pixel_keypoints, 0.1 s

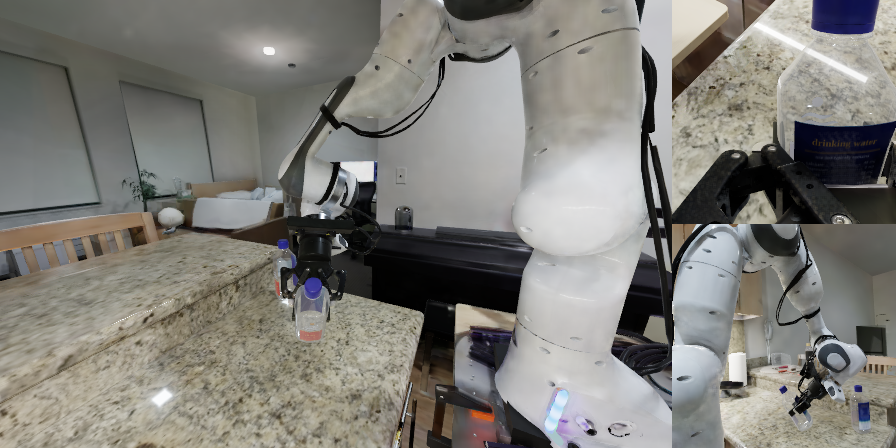R -48 179 462, 0 81 -58, -100 -6 -8, 58. Camera 387, -2 -97 -24

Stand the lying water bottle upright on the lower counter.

R486560502489636443467633459
